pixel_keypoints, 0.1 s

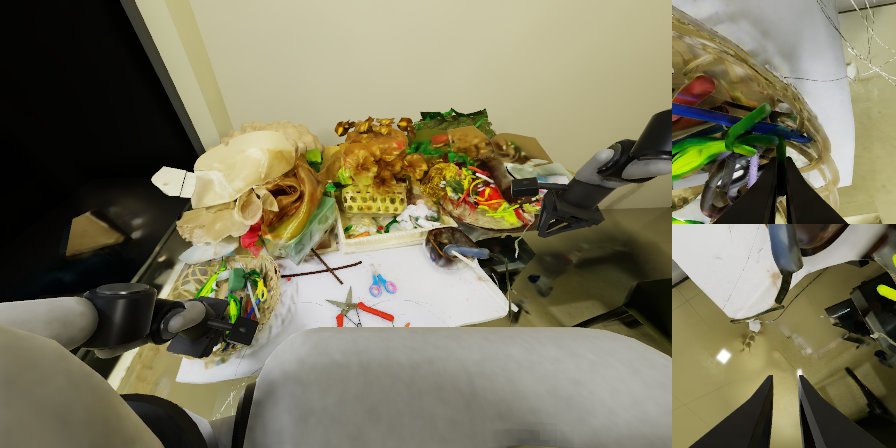R 471 15 484, -1 70 72, 46 -63 62, 16. L -255 249 465, 0 70 72, -16 71 -69, 5. Base. Camera 574, 0 -69 -72

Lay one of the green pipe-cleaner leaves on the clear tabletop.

R751445500708520496705501505 L356640490380680493385666484 B500500500
